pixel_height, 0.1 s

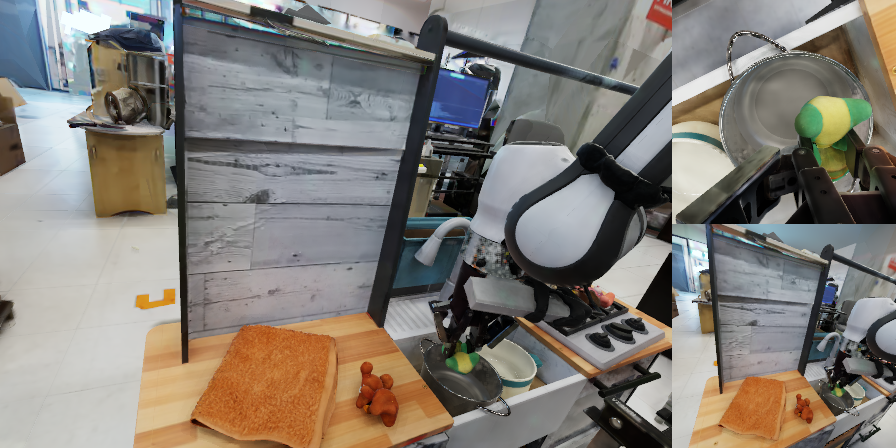R 261 371 418, 0 100 -3, -100 0 2, 28. Camera 514, 6 38 92, 99 -15 0

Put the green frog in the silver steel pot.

R458369114503498500472
